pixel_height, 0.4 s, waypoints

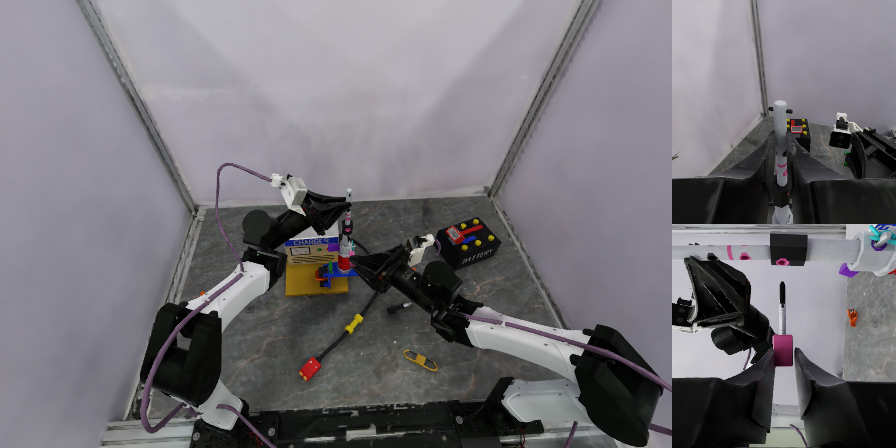R 41 609 414, -73 -2 68, -1 100 2, 19. L 10 510 510, 85 -35 39, 42 3 -91, 12. Camera 893, -1 76 66, 100 2 0

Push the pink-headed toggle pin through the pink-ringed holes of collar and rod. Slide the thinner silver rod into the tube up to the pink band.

R358261284500500500481 L343200388503499498488
